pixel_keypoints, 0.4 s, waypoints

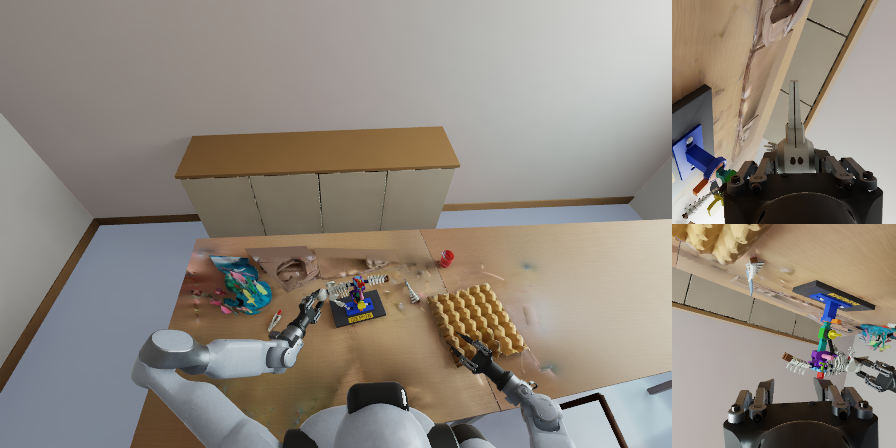R 398 389 1079, -64 -49 60, -71 67 -22, 47. L -59 271 1230, 42 -51 75, -39 -85 -36, 38. Camera 1290, -2 -66 -75

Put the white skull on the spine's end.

R649711500624658501610684499 L466628491484601505486608489
